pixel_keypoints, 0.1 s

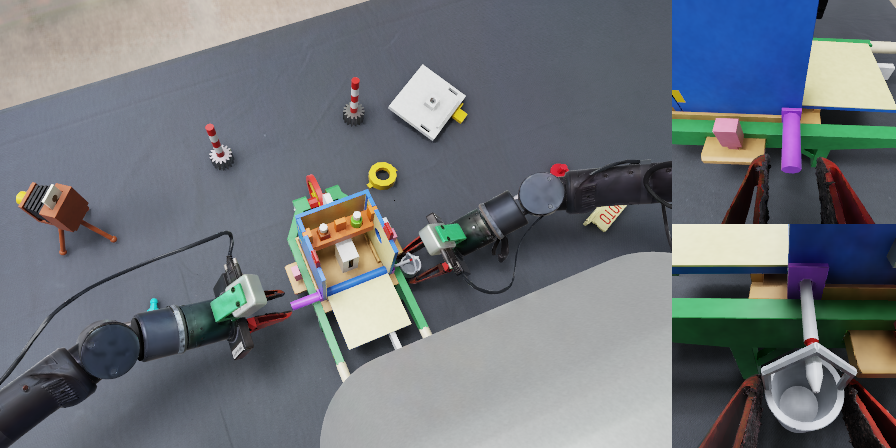R 126 71 788, -80 50 33, -37 -85 37, 37. L -82 119 691, 81 -10 58, 37 85 -38, 24. Camera 783, 0 -41 -91

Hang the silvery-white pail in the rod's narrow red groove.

R640511500584590498567538502 L364649500449645499438599501
